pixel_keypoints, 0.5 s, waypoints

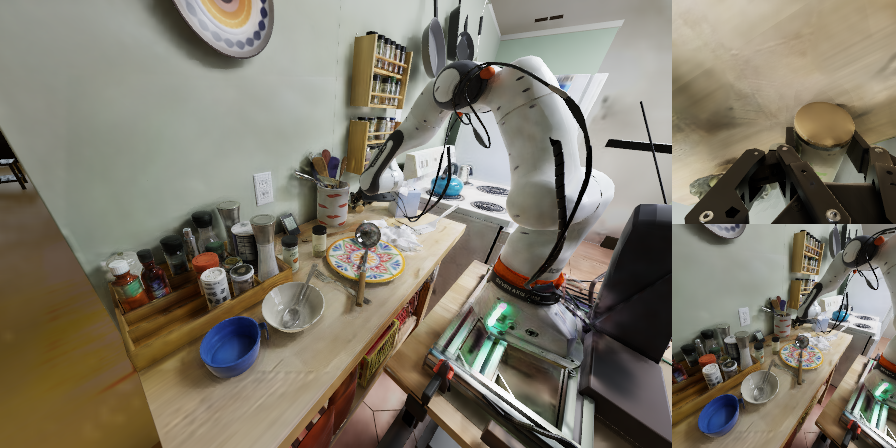R 111 -86 1139, -26 60 76, -94 1 -33, 49. Camera 457, 5 -89 -45

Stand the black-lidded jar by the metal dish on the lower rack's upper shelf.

R530449496525475490519475502
